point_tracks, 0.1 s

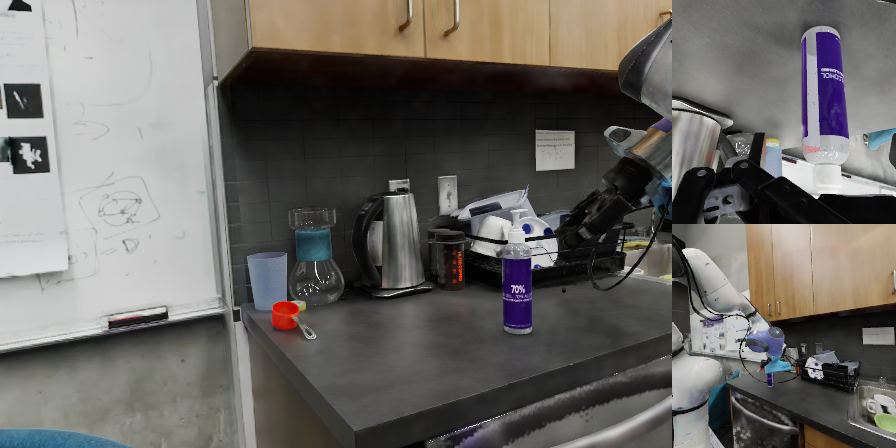R 384 30 762, -65 70 31, -29 15 -94, 88. Camera 291, -6 -99 -11
0: (621.4, 190.9, 0.725)
1: (556.3, 236.1, 0.813)
2: (568.1, 247.9, 0.711)

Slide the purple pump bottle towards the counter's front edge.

0: (621.9, 190.3, 0.718)
1: (555.1, 236.1, 0.804)
2: (567.9, 246.5, 0.701)
